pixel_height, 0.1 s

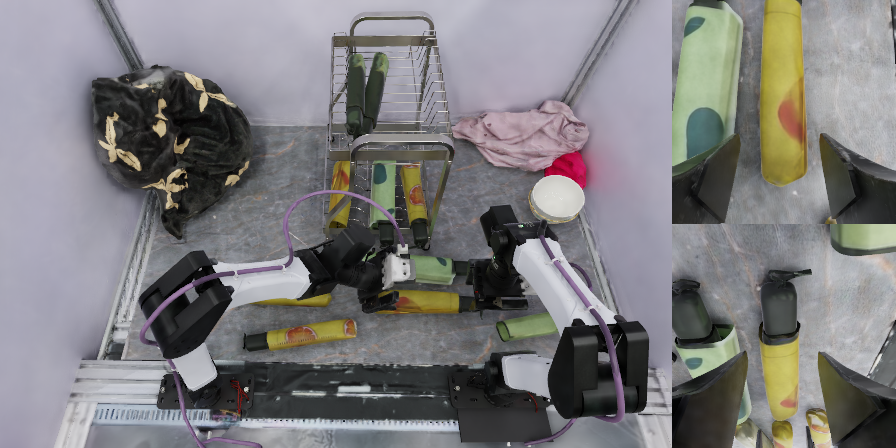R 286 882 343, 10 99 -2, -5 -1 -100, 57. L 105 878 353, 82 57 1, -2 5 -100, 65. Camera 962, -2 86 51, 100 2 0

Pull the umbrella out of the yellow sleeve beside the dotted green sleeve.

R475295081500500500499 L392293081494502497501
